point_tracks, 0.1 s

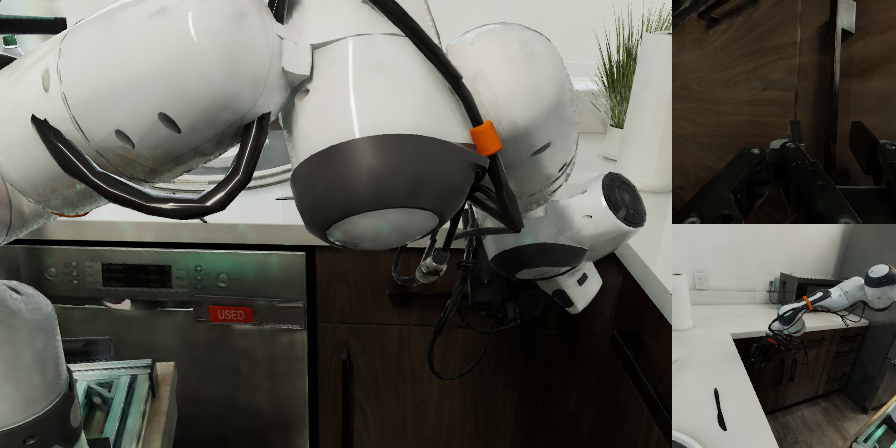R 221 109 1008, -30 40 86, 1 -90 43, 37. Camera 667, 0 -91 -40
0: (517.5, 266.8, 0.904)
1: (477.5, 310.5, 0.996)
2: (474.5, 276.1, 1.020)

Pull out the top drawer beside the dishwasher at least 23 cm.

0: (507.9, 270.4, 0.943)
1: (464.4, 307.7, 1.036)
2: (463.2, 274.2, 1.058)
